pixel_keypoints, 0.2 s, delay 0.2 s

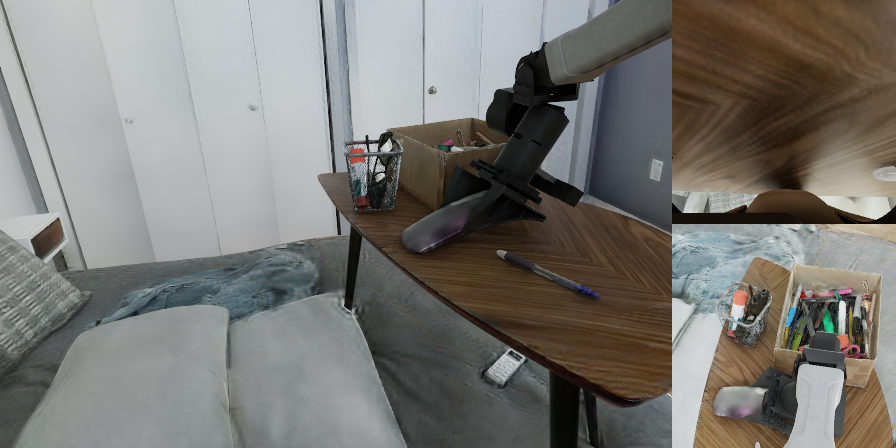R 175 -10 670, -48 85 22, 30 40 -86, 63. Camera 304, -6 -92 -39

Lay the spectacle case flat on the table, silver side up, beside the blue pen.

R662396501607492498636522504
